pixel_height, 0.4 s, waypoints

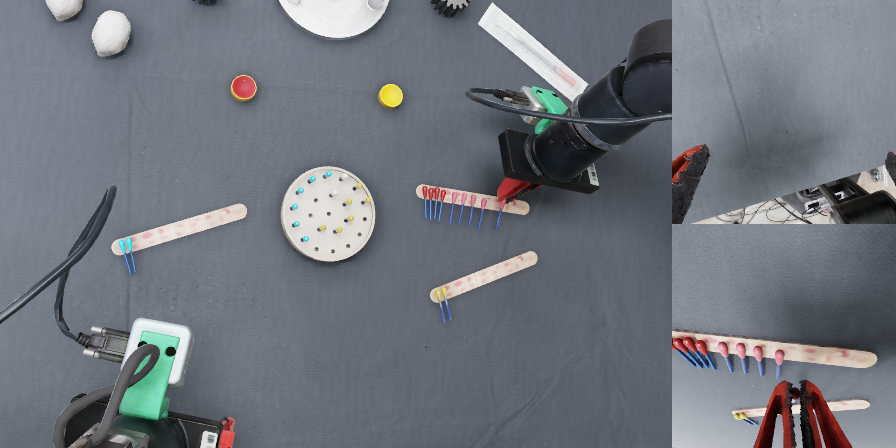R 365 680 107, -16 93 -33, 99 13 -10, 3. L 2 598 -102, 22 97 12, 96 -20 -20, 99. Camera 719, 24 97 10, 97 -24 0

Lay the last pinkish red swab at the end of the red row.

R502200022501501500497
